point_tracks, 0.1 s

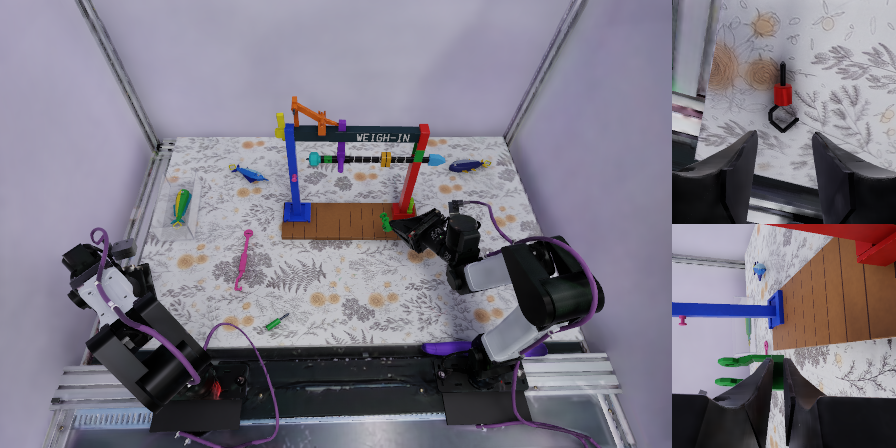R 151 0 968, -54 -53 66, 32 59 74, 10. L -442 189 885, -15 19 97, 94 -27 20, 42. Camera 899, 2 -57 -82
0: (429.0, 251.2, 0.889)
1: (394.6, 220.3, 0.957)
2: (397.1, 227.3, 0.979)
10: (124.2, 307.2, 0.768)
11: (158.0, 302.1, 0.891)
12: (129.9, 310.4, 0.878)

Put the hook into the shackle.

0: (428.9, 251.3, 0.889)
1: (395.0, 221.5, 0.960)
2: (396.6, 226.2, 0.975)
10: (125.8, 306.4, 0.779)
11: (159.1, 301.1, 0.902)
12: (131.0, 309.4, 0.889)
